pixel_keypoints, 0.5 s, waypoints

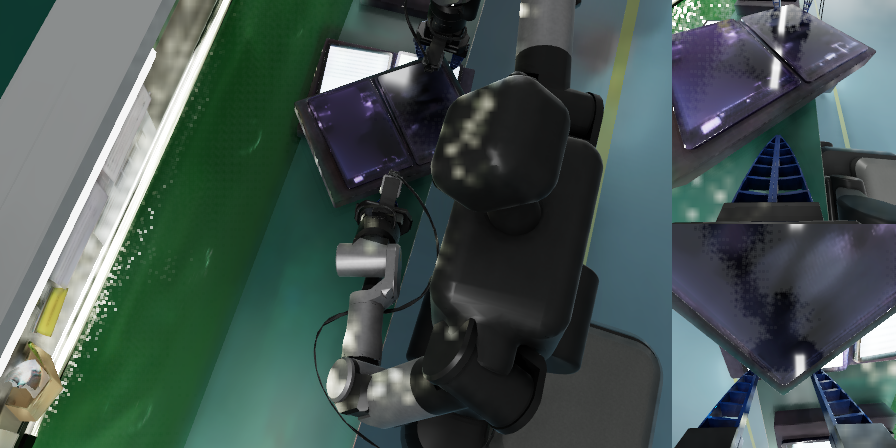R 245 -392 1777, -3 43 90, -93 -33 13, 67. L 120 -53 1646, 20 -45 87, 97 21 -11, 0. Camera 1561, 0 -38 -93

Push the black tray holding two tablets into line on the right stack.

R607213500615269500584255499 L557496505568458503556455503
